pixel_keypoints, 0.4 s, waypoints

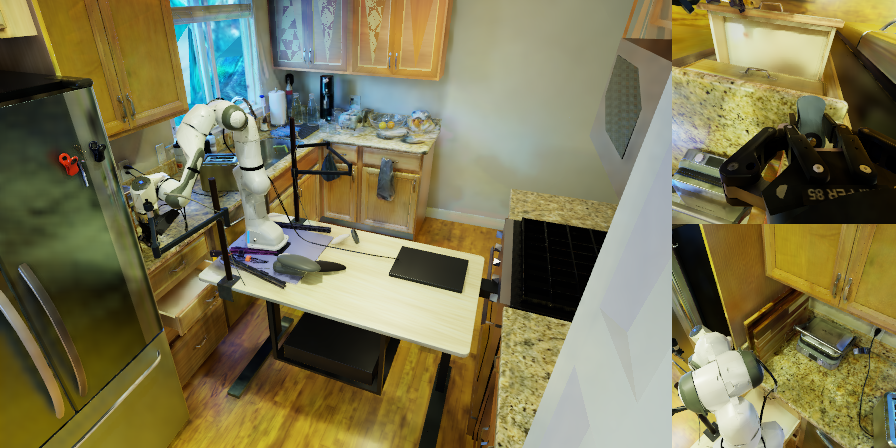R -796 78 1748, -20 68 71, -27 66 -70, 32. Camera 1090, 0 -86 -50

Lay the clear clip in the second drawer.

R329552554332573546330577560
